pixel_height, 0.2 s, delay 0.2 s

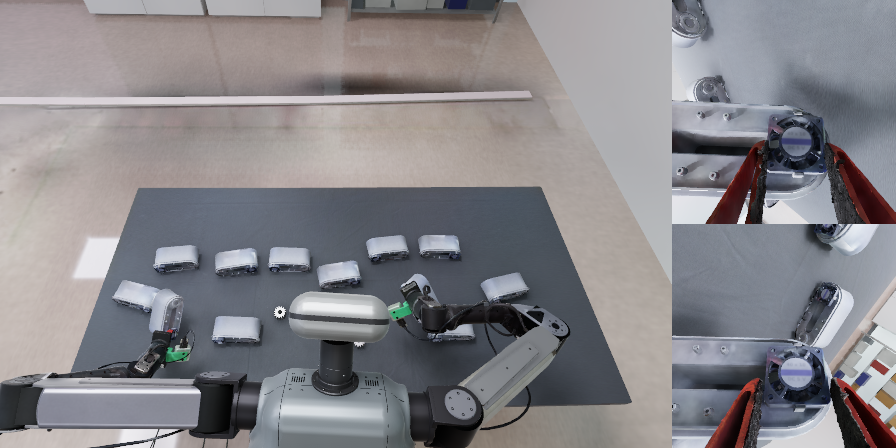R 257 1109 501, -9 77 64, -51 -58 63, 38. L -501 1211 387, -4 72 69, -20 67 -72, 38. Camera 1303, 2 82 57, 100 -2 0

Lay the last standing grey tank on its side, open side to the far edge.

R406292174498473477462 L164339089496524522462
